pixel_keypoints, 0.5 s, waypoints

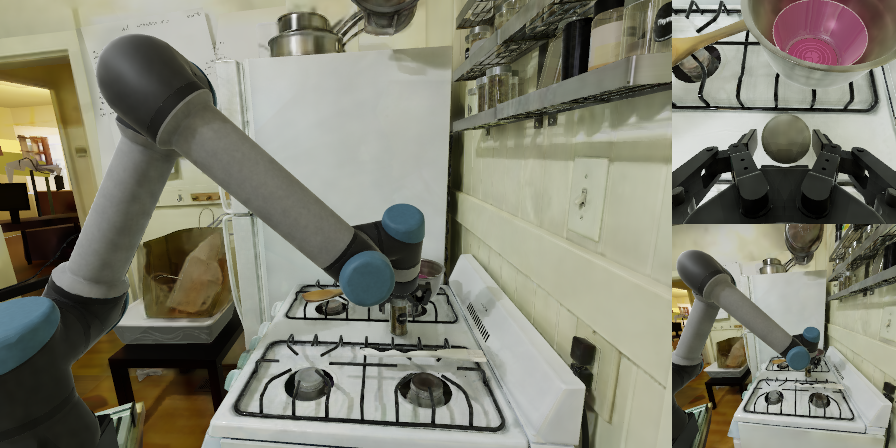R 148 201 786, 9 72 69, 99 -1 -12, 61. Camera 429, -4 -98 -21

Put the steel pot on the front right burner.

R565536478546585485584593466
